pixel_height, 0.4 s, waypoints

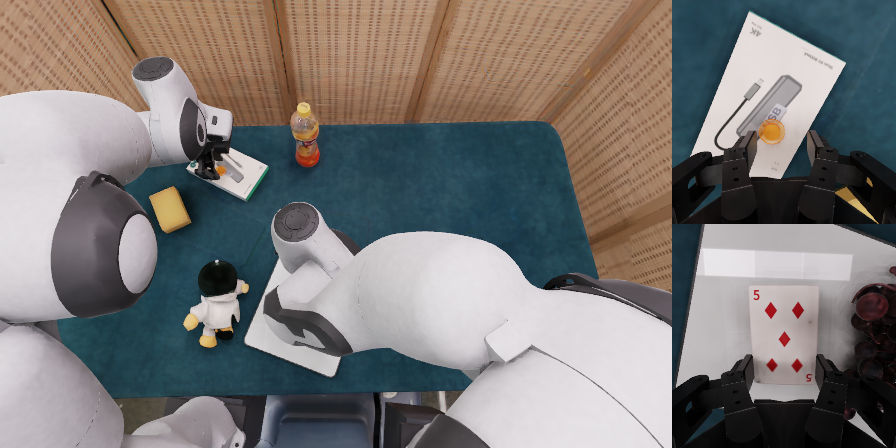R -58 829 189, -1 100 -2, -3 -2 -100, 52. L -297 805 463, 2 100 0, -2 0 -100, 46. Camera 878, 1 93 36, 100 -1 0

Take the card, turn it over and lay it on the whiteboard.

R306272032502499500460 L216164065500500503501
